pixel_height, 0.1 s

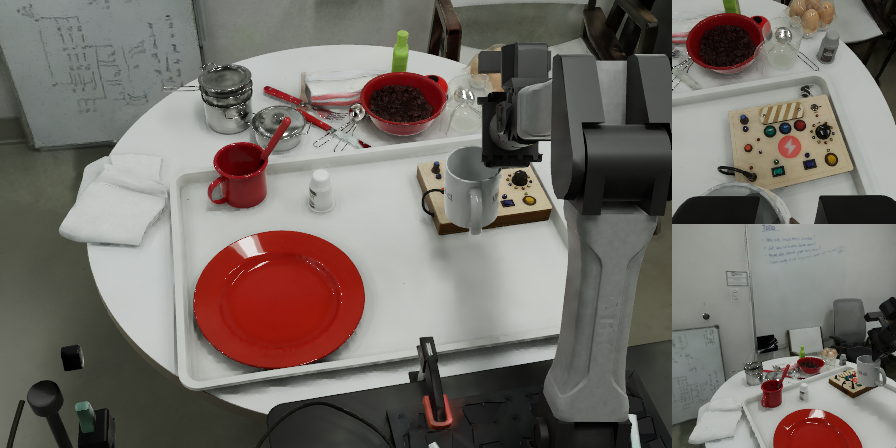R 238 755 829, 4 70 71, 100 -3 -3, 6. Camera 947, 0 73 69, 100 0 0

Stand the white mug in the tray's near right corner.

R520156221514505502494
